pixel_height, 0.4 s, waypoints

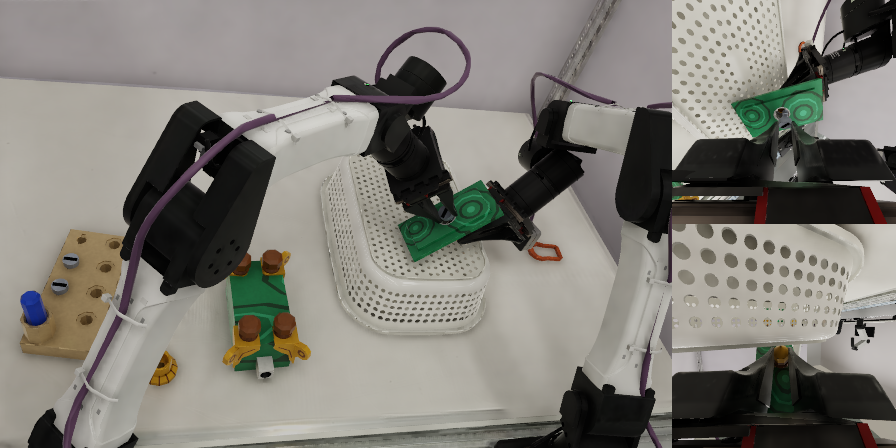R 311 619 616, -64 69 -34, 46 0 -89, 22. L 260 560 602, 65 69 31, 72 -69 1, 20. Camera 731, 14 71 69, 98 -19 0

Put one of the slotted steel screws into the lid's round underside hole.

R460231112500501500478 L442210168498500501480
